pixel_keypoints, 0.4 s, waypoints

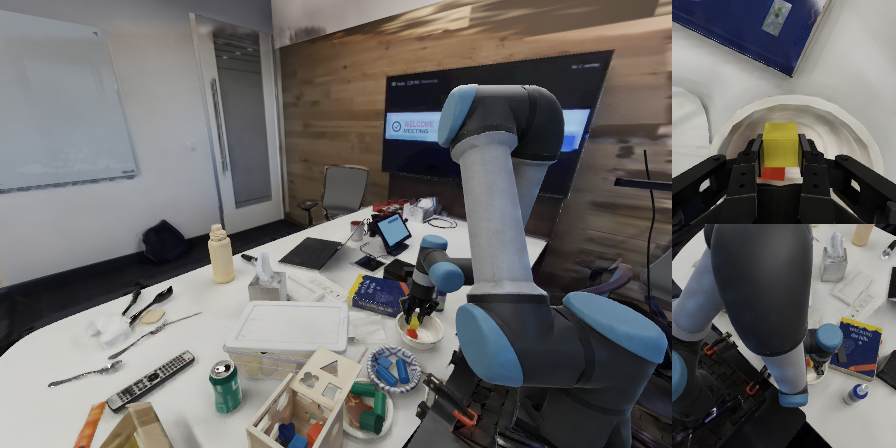R 264 323 915, -11 93 35, 99 8 11, 28. Camera 684, 1 -93 -36

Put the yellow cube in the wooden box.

R587566466576615469582614466
